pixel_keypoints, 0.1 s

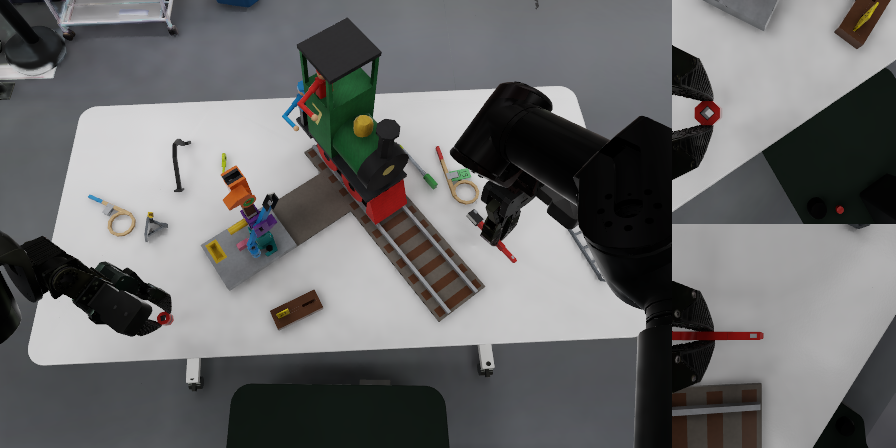R 314 30 856, 11 62 78, -82 50 -28, 8. L -321 170 800, 26 45 85, -51 82 -28, 23. Camera 856, -1 -39 -92

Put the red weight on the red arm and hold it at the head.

R673461490660520489652527491 L298597494338631502345617491
